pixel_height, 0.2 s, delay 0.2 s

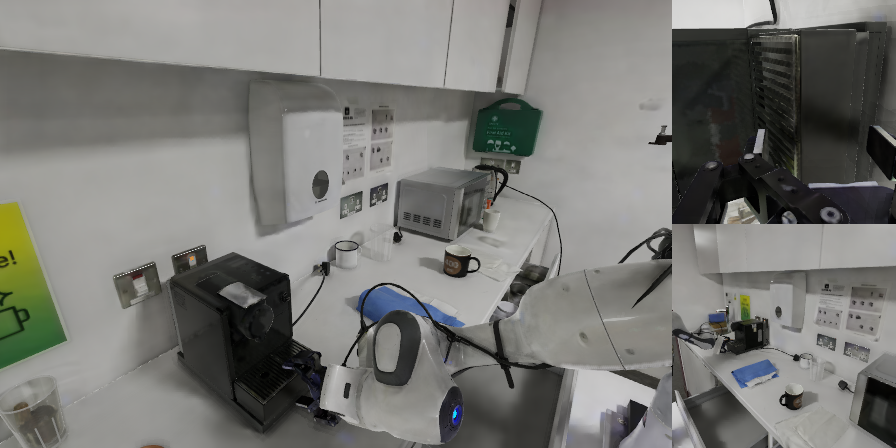R -85 536 507, -72 42 55, 33 91 -26, 77. Camera 594, 0 35 94, 100 0 0

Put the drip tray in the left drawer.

R285381055500499499499
